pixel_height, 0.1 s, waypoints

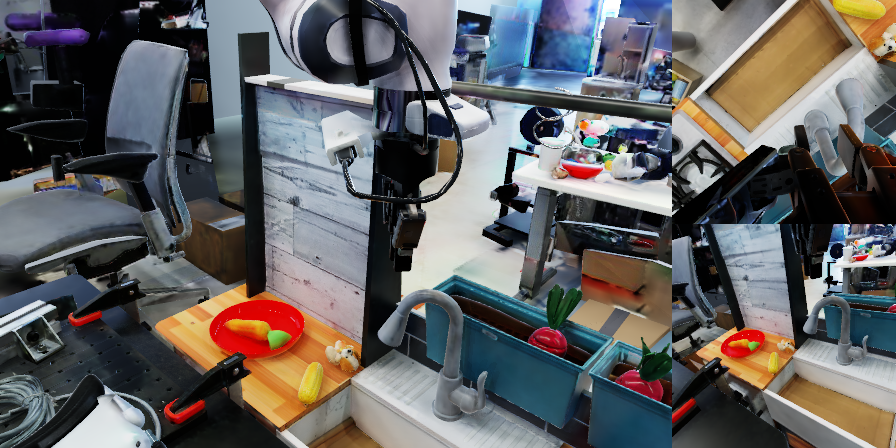R 83 311 613, 0 100 1, -7 -1 100, 29. Camera 610, 0 40 92, 100 0 0

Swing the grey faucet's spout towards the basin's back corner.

R398255304499500500550
